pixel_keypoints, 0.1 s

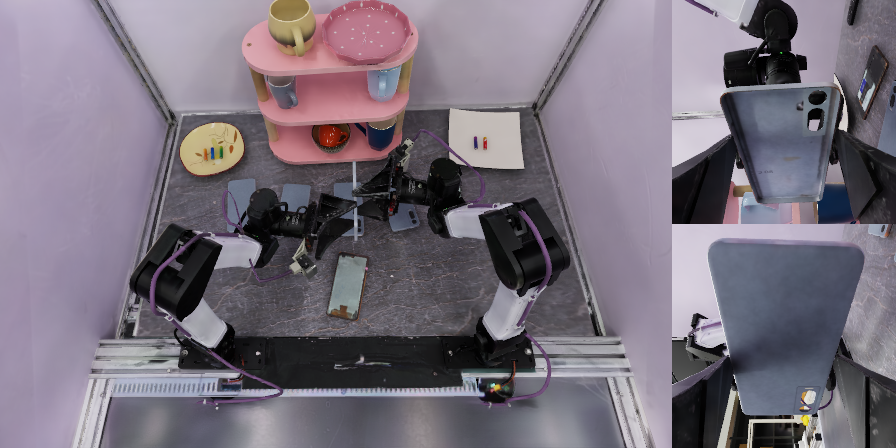R 52 -55 916, -99 -12 12, 5 43 90, 80. L 31 -16 897, 99 11 -11, 4 45 89, 80. Camera 989, -4 -46 -89

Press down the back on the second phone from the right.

R576472500523448506523477494 L461480498514501492514474505
